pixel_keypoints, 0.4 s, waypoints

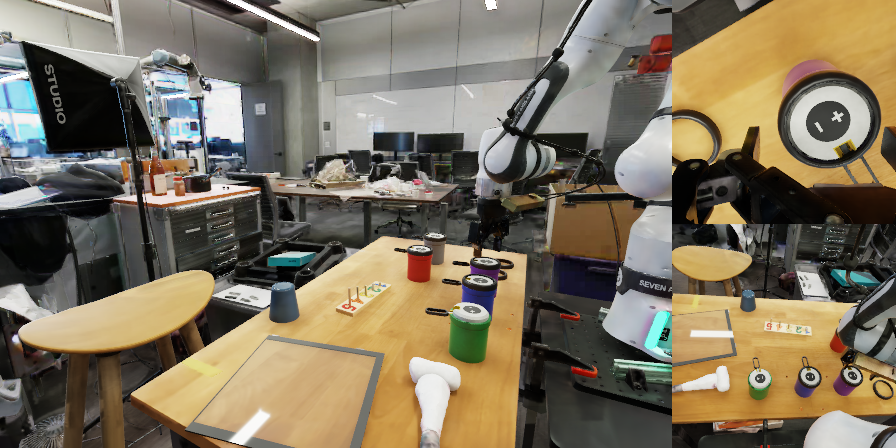R 426 86 962, 2 97 24, -84 15 -52, 82. Camera 426, -1 -97 -23

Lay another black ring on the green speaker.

R654475594660528590639537591
